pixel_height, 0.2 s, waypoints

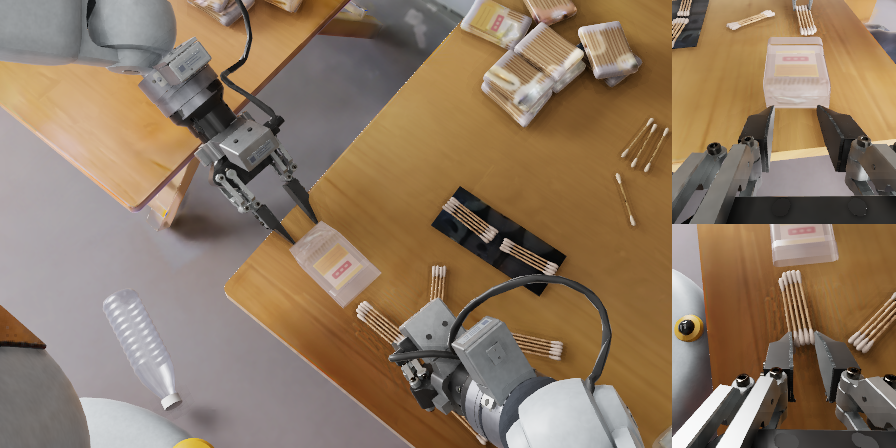R 75 956 257, -39 79 48, 78 0 62, 19. L -42 966 398, 62 49 -62, -71 0 -71, 37. Camera 974, 0 92 38, 100 0 0

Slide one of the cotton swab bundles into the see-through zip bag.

R399341018499507501495 L299226008500500500499
